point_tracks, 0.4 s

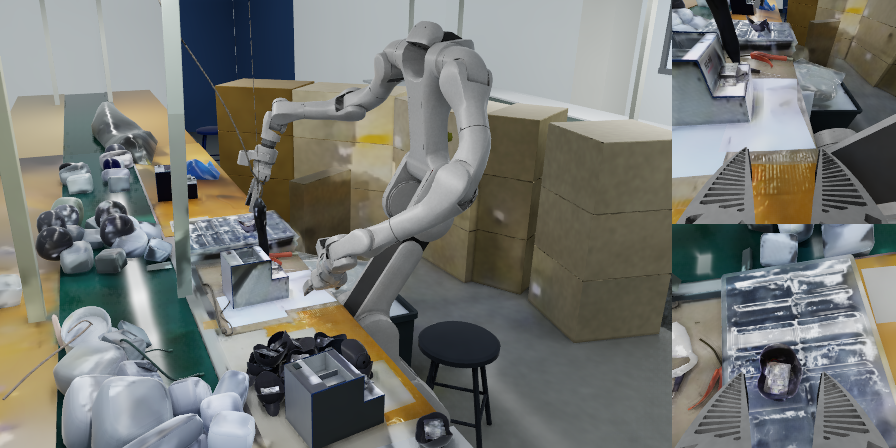R -332 -70 2391, -30 93 19, -26 -28 93, 96. L -46 199 1896, -18 38 91, 96 -15 25, 90. Camera 916, 0 -94 -34
0: (258.6, 176.5, 2.368)
1: (252.0, 209.8, 2.337)
2: (248.1, 202.3, 2.445)
10: (327.3, 277.3, 1.787)
11: (337.9, 285.9, 1.910)
12: (303.4, 292.4, 1.882)

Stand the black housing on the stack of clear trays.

0: (258.8, 176.3, 2.366)
1: (252.2, 209.7, 2.333)
2: (248.2, 202.3, 2.443)
10: (327.3, 277.4, 1.787)
11: (337.9, 286.0, 1.910)
12: (303.5, 292.4, 1.882)
